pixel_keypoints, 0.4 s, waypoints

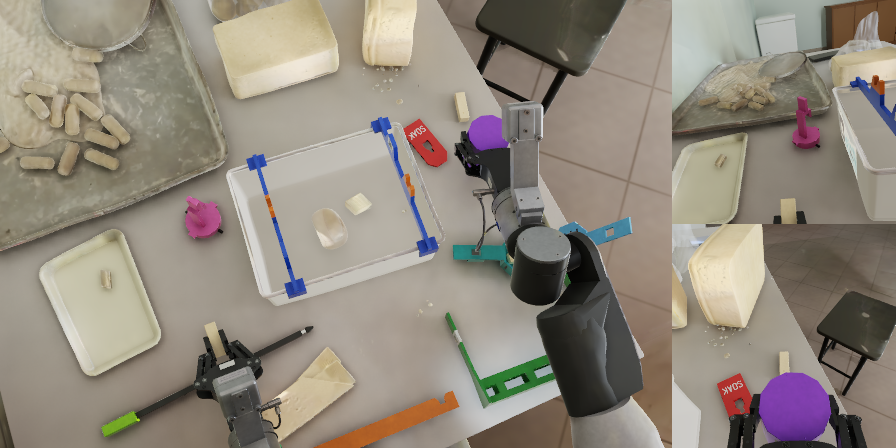R 220 -122 963, -6 -65 76, 100 -7 2, 60. L -162 161 904, -40 -67 62, 91 -32 24, 13. Camera 968, 0 -33 -94

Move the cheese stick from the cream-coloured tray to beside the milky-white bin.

R673450500627377500676371500 L465752490478648511456648518
